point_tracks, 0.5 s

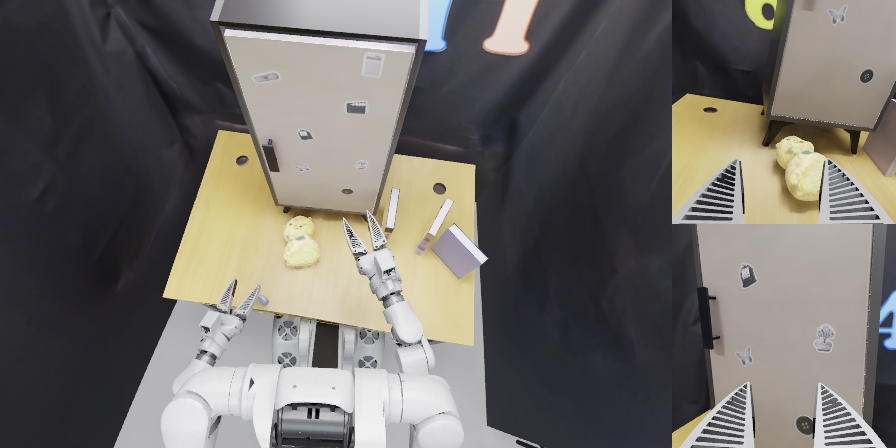R 60 -12 1036, -35 -84 42, 94 -30 17, 61. L -297 205 1187, 30 -72 62, 95 15 -28, 77. Camera 1420, 1 -37 -93
0: (373.2, 256.1, 0.985)
1: (343.8, 224.0, 1.029)
2: (369.9, 215.5, 1.043)
10: (228.3, 318.3, 1.112)
11: (259.1, 289.2, 1.173)
12: (233.2, 283.2, 1.200)

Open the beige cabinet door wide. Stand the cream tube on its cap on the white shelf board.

0: (349.4, 243.4, 0.987)
1: (320.4, 211.4, 1.025)
2: (346.9, 202.4, 1.038)
10: (226.5, 326.8, 1.146)
11: (259.0, 300.7, 1.206)
12: (234.1, 291.3, 1.232)
